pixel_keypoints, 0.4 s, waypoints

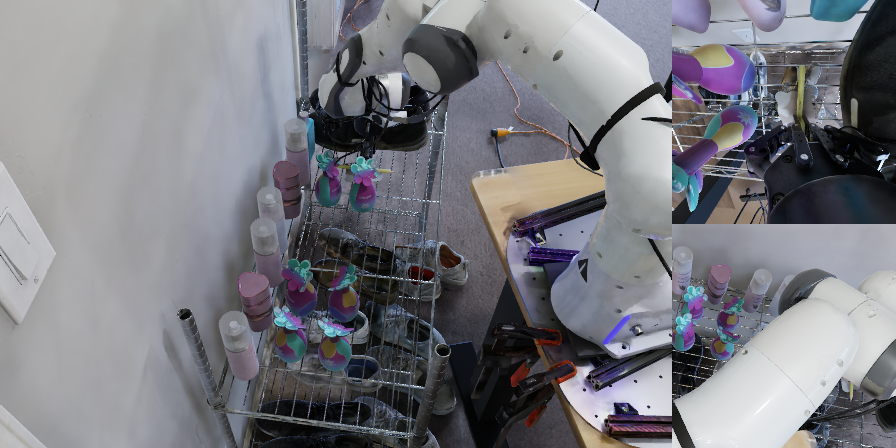R 77 -140 1475, -1 72 69, 16 -68 72, 9. Camera 856, -1 -64 -77

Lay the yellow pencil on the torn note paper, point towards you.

R534354499532419500532412497
